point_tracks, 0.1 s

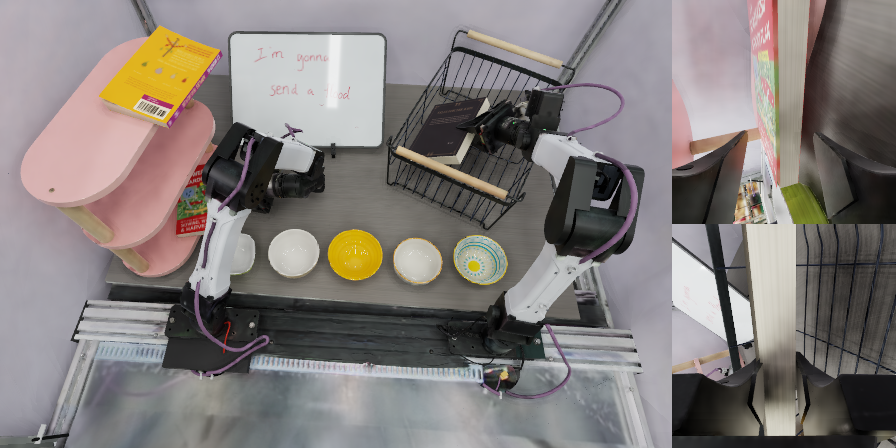R 316 -231 951, -41 -42 81, 50 63 59, 24. L -254 -66 973, -91 -6 41, 36 39 85, 59. Camera 887, 0 -46 -89
0: (502.3, 141.9, 0.854)
1: (462.3, 122.6, 0.939)
2: (467.8, 136.5, 0.964)
10: (275.0, 199.0, 0.923)
11: (243.4, 204.4, 1.006)
12: (225.0, 190.2, 0.940)

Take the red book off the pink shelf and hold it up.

0: (502.2, 142.0, 0.855)
1: (463.8, 126.4, 0.946)
2: (466.3, 132.8, 0.957)
10: (274.2, 200.5, 0.925)
11: (242.3, 205.5, 1.007)
12: (224.3, 191.3, 0.940)
